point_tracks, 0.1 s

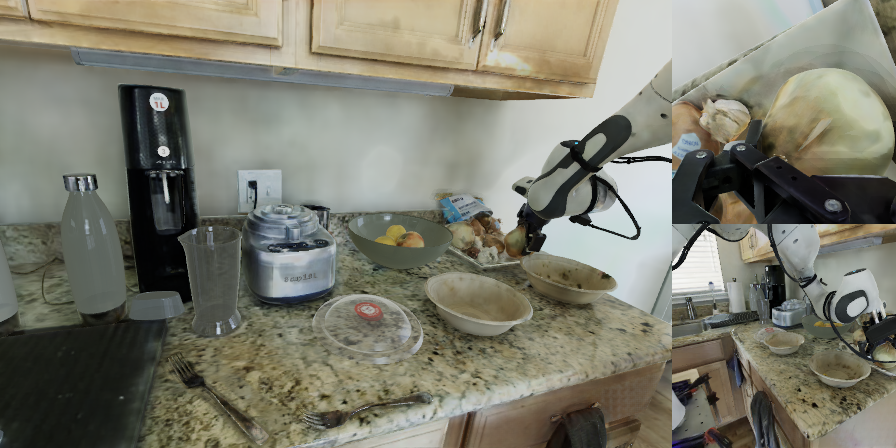R 565 60 1013, 1 71 70, -15 69 -70, 88. Camera 394, 6 -95 -31
0: (537.2, 214.9, 0.929)
1: (516.7, 231.2, 1.051)
2: (525.2, 257.2, 0.975)

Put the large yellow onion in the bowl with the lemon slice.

0: (536.1, 215.4, 0.931)
1: (515.6, 231.3, 1.054)
2: (524.0, 257.4, 0.978)
